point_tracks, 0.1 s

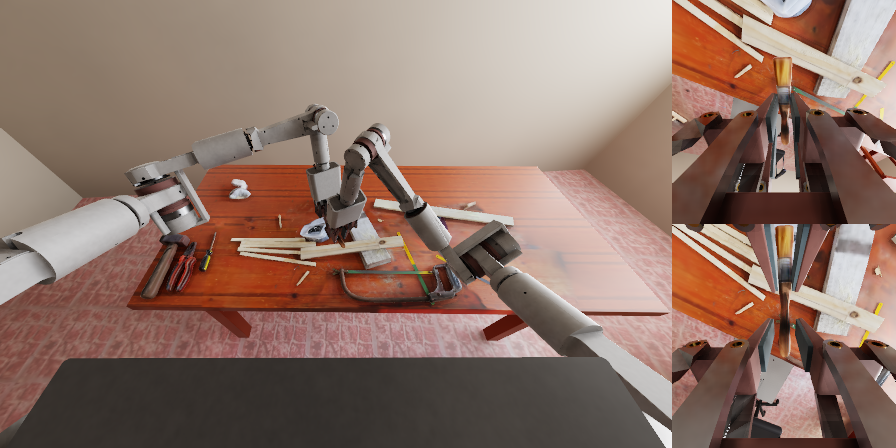R 9 37 680, -9 49 87, 89 -35 29, 24. L -15 1 712, 10 78 62, 89 -35 30, 14. Base. Camera 768, 0 -64 -77
0: (343.8, 215.5, 0.576)
1: (332.4, 239.2, 0.674)
2: (345.6, 233.8, 0.687)
10: (326.3, 190.9, 0.637)
11: (336.1, 222.4, 0.717)
12: (326.3, 226.3, 0.707)
base: (0.000, 0.000, 0.000)

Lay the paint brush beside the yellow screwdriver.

0: (344.3, 215.3, 0.574)
1: (326.7, 241.8, 0.666)
2: (352.0, 231.5, 0.690)
10: (326.4, 190.9, 0.638)
11: (334.2, 223.2, 0.715)
12: (328.4, 225.5, 0.709)
